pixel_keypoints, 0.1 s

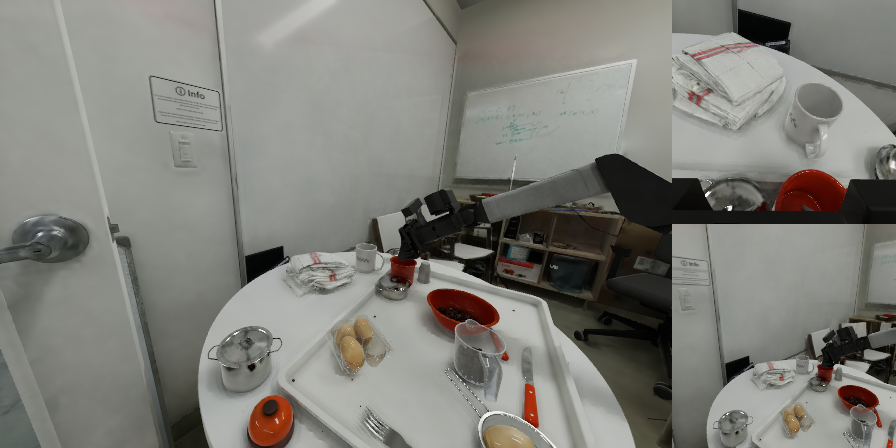R 217 102 727, -64 36 68, 58 -36 73, 36. Camera 400, 2 -97 -25

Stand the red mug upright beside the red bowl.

R597542517560565510567550519
